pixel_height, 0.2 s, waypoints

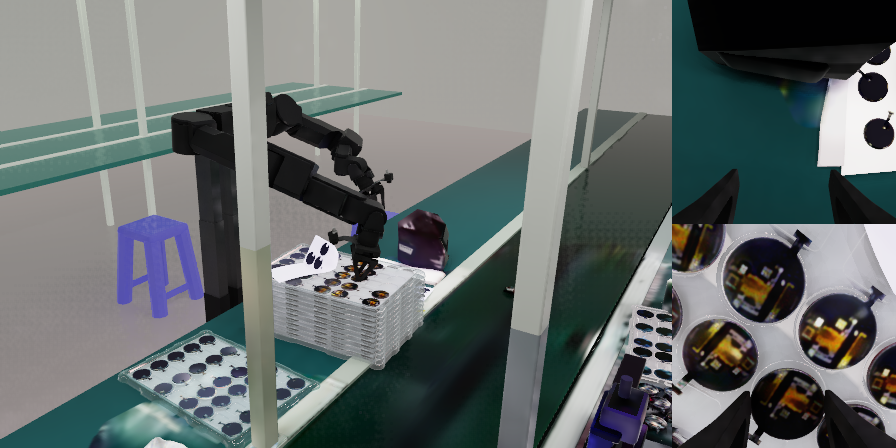R 61 684 1486, -23 97 -1, -6 0 100, 44. L 153 695 2051, 47 86 -21, -40 -1 -91, 56. Camera 861, 0 34 94, 100 0 0

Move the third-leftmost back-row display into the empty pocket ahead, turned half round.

R359274177500501500513 L379209166500501500501
